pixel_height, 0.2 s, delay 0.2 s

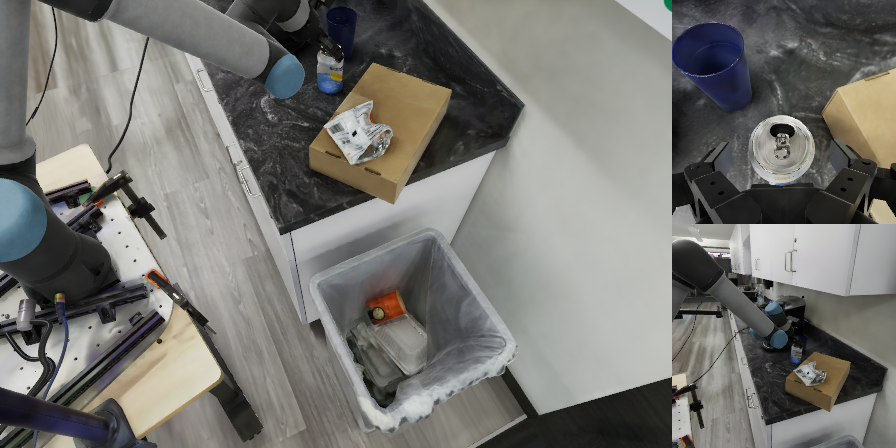R -22 658 888, 42 82 39, 67 0 -74, 85. Camera 781, 0 86 51, 100 0 0

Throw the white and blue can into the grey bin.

R331053107500500500477
